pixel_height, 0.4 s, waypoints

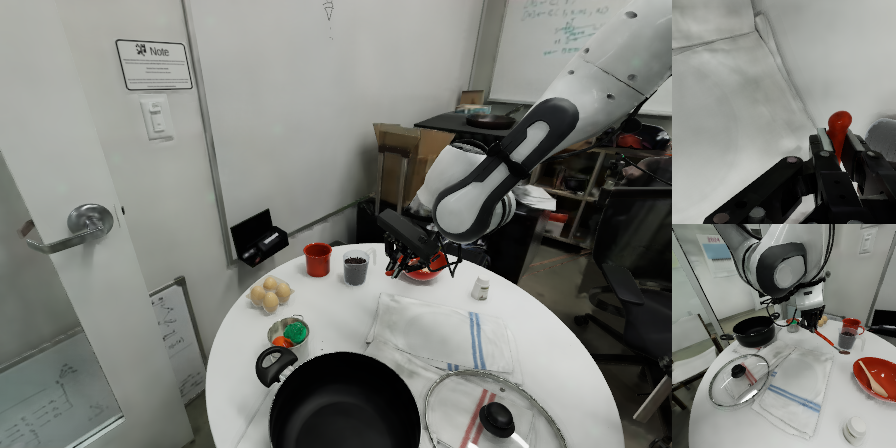R 146 470 662, -31 94 12, -69 -31 66, 14. Camera 617, 0 45 89, 100 -1 0

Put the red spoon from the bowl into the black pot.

R395285164506482489486
